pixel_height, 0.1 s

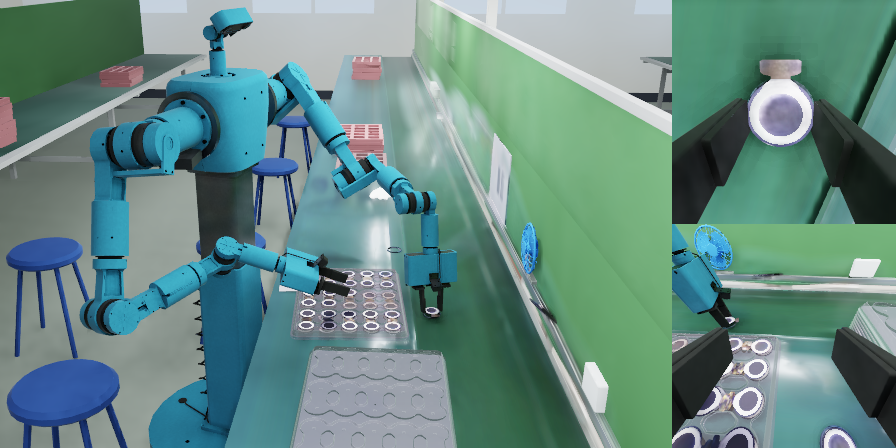R 17 734 1580, 94 34 3, 4 0 -100, 68. L 267 891 1767, 4 98 -20, -97 0 -23, 42. Camera 900, 0 34 94, 100 0 0

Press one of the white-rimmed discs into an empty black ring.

R342286162500500500499 L431308007500501500497
